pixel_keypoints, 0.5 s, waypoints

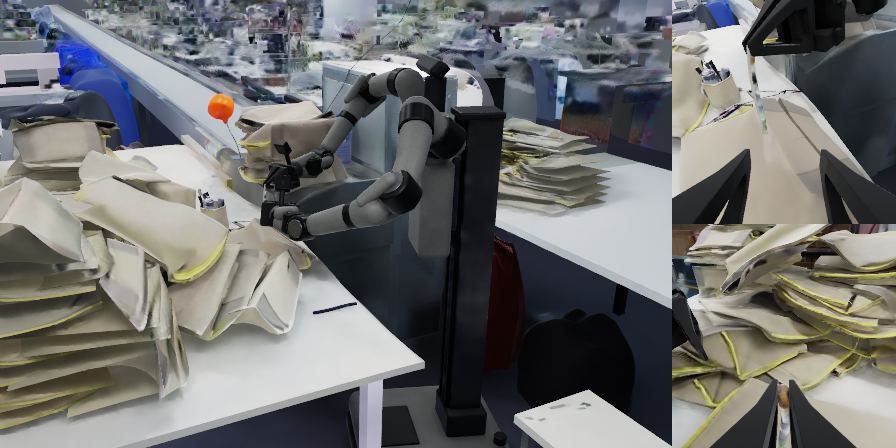R -206 -118 2009, -60 40 -70, -80 -19 58, 7. L -165 -40 1903, -14 -19 97, 98 8 15, 44. Camera 812, 0 -94 -34

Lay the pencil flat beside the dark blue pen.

R460425494438445493433443490 L444490506454481506428479505
